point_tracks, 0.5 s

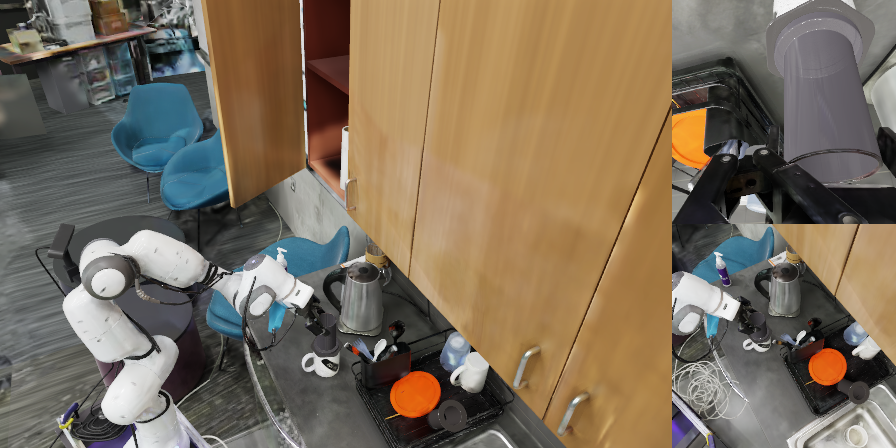R -30 318 1535, 58 63 52, -10 -58 81, 75. Camera 1341, 0 -82 -57
0: (303.0, 304.2, 1.473)
1: (327.6, 336.5, 1.496)
2: (325.1, 314.1, 1.573)

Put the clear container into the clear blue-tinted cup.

0: (303.4, 290.5, 1.415)
1: (328.3, 324.5, 1.441)
2: (326.2, 301.3, 1.517)
